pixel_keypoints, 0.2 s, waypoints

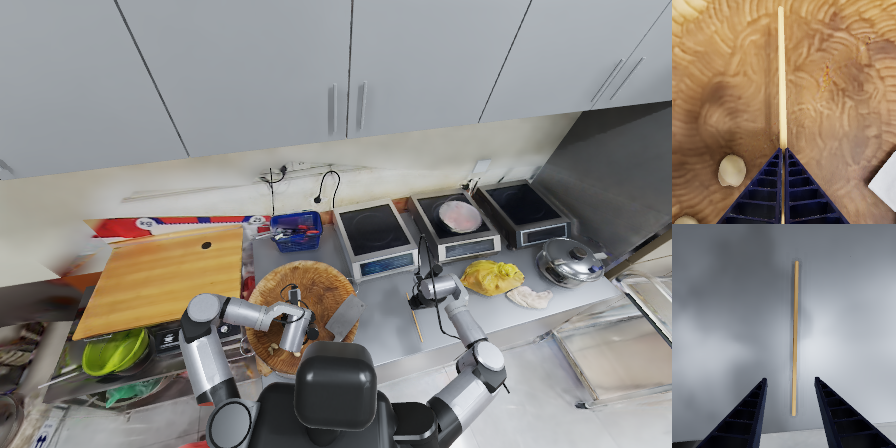R 361 369 1181, -5 48 87, 99 -11 12, 45. L -145 370 1079, -9 17 98, 99 -12 12, 5. Camera 1239, 1 -66 -75

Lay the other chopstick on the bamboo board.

R586611455568622458584616464 L449634519453626516450628517
